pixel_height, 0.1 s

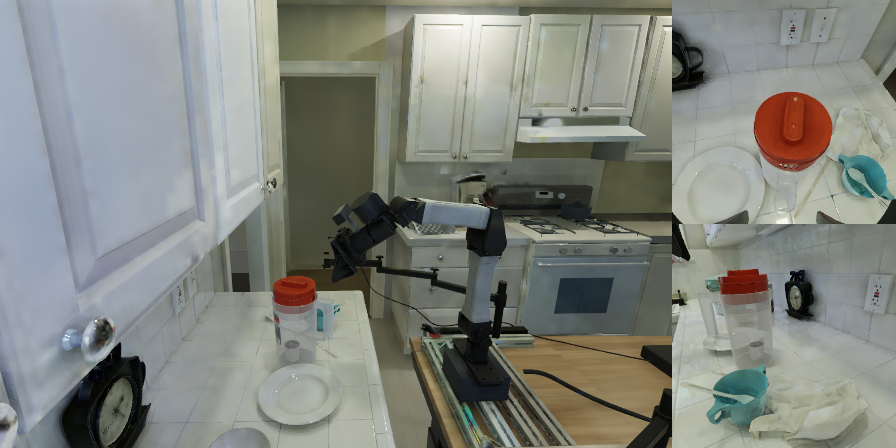R 7 367 856, -78 59 22, 22 -7 97, 59. Camera 871, 0 26 97, 100 0 0

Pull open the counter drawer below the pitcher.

R353277497504499498499
